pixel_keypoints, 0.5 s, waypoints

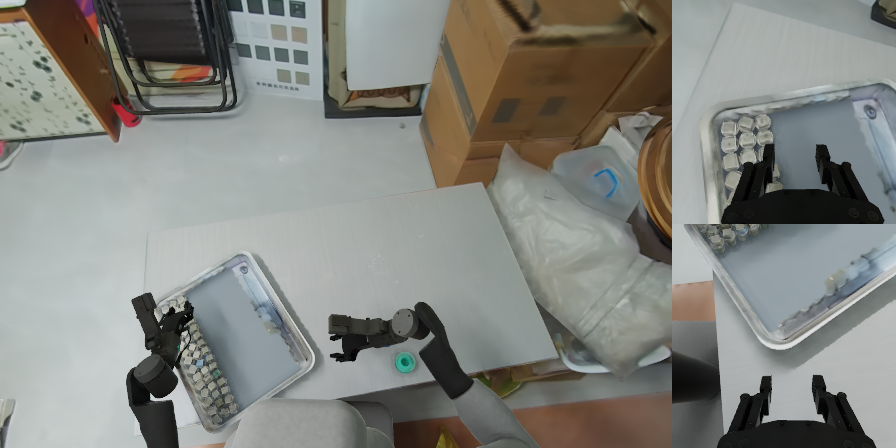R -4 326 1063, -68 37 63, 0 -86 51, 38. L -432 232 1108, -16 -38 91, 93 -38 1, 39. Camera 1221, 0 -50 -87

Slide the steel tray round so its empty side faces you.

R467690533451744512442719507 L315689530329643528314659526
